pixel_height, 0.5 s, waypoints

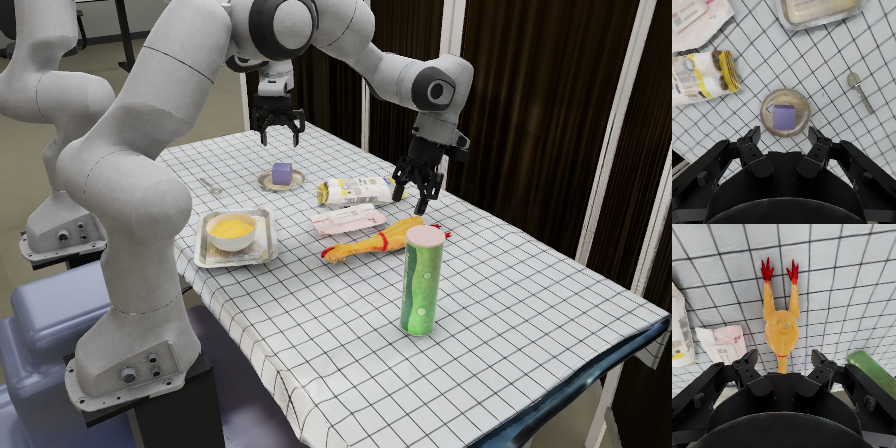R 162 599 1089, -30 92 -25, 45 -10 -89, 85. L -153 579 1410, 0 100 0, -100 0 9, 75. Camera 700, 0 51 86, 100 0 0

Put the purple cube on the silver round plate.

done
